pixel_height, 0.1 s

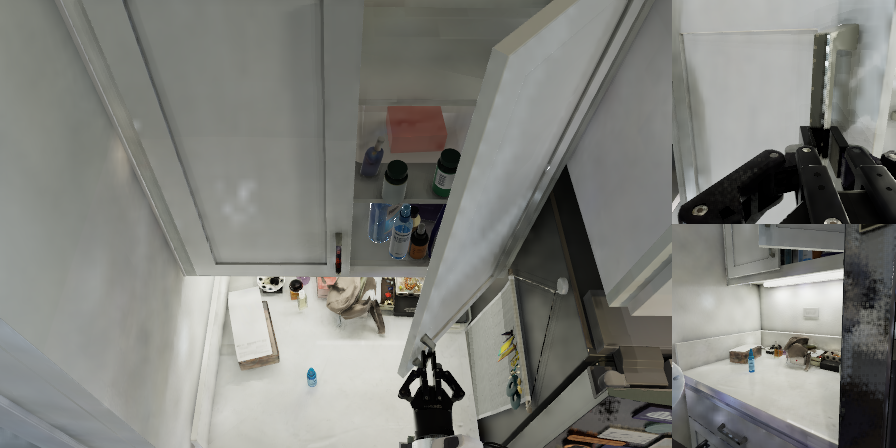R 202 1089 410, 3 2 100, -100 -1 3, 16. Camera 1744, 1 83 56, 100 -1 0

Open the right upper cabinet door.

R469381653496500499484
